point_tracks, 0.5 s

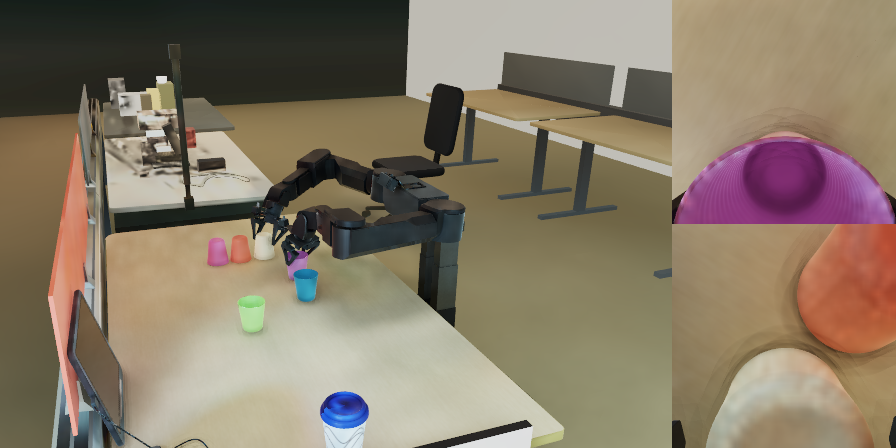R -260 56 2221, -30 95 -7, -80 -20 57, 90. L -132 115 2036, -27 81 52, 63 -27 73, 76. Base. Camera 878, 0 -94 -34
0: (274.6, 207.9, 2.230)
1: (275.7, 242.6, 2.190)
2: (253.7, 236.0, 2.252)
10: (305.2, 229.7, 1.973)
11: (305.9, 254.2, 2.071)
12: (286.5, 263.1, 2.001)
base: (0.000, 0.000, 0.000)

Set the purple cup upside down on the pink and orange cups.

0: (275.5, 200.7, 2.226)
1: (277.9, 234.7, 2.180)
2: (255.0, 229.9, 2.242)
10: (305.0, 222.8, 1.956)
11: (304.4, 244.6, 2.061)
12: (285.7, 254.1, 1.998)
